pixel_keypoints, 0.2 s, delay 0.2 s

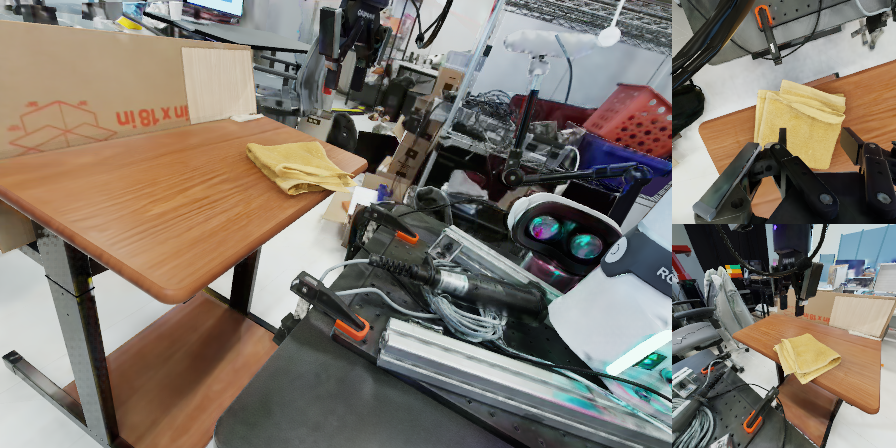R 15 -226 535, -21 85 48, -65 25 -72, 60. Camera 270, 26 -82 -51

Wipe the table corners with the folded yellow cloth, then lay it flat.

R507213597505329583471325593
